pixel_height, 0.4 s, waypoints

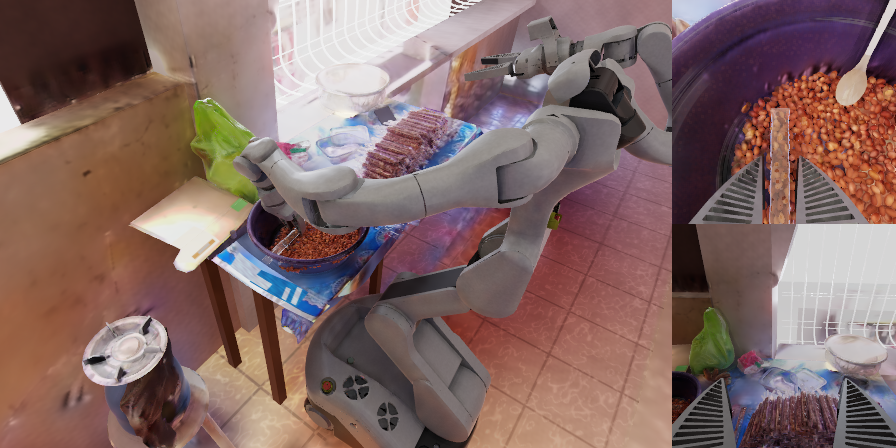R 390 487 1205, -78 36 52, 55 -1 84, 119. L -118 877 980, 21 93 31, 83 -1 -56, 34. Camera 916, 0 66 75, 100 0 0

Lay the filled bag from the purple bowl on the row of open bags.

L296228037500501501494
